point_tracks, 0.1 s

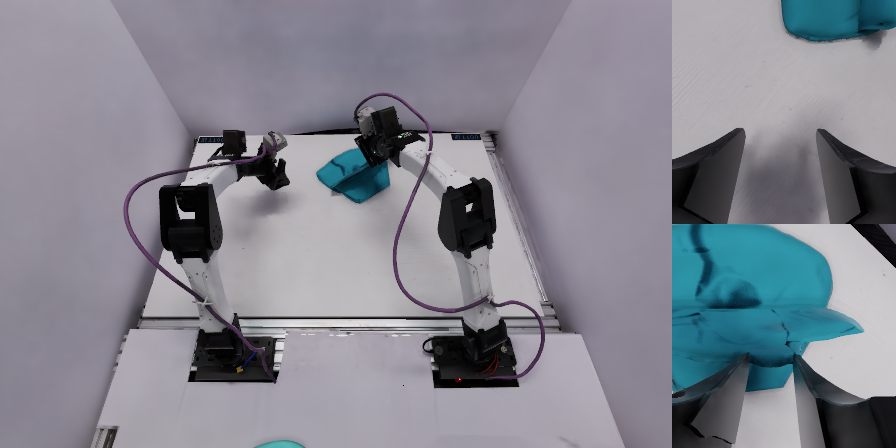R 119 -220 983, -24 -25 94, 81 -58 5, 37. L -177 -159 998, 66 -15 74, 64 64 -43, 61. Camera 859, -2 -51 -86
0: (388.2, 156.7, 0.870)
1: (366.1, 160.2, 0.981)
2: (380.4, 150.1, 0.984)
10: (249.8, 176.6, 0.909)
11: (288.8, 182.5, 0.980)
12: (274.8, 168.2, 1.016)

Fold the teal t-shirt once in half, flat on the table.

0: (386.9, 150.6, 0.858)
1: (367.3, 148.0, 0.965)
2: (372.5, 144.6, 0.966)
10: (244.4, 167.8, 0.875)
11: (285.6, 173.1, 0.944)
12: (271.5, 157.6, 0.977)
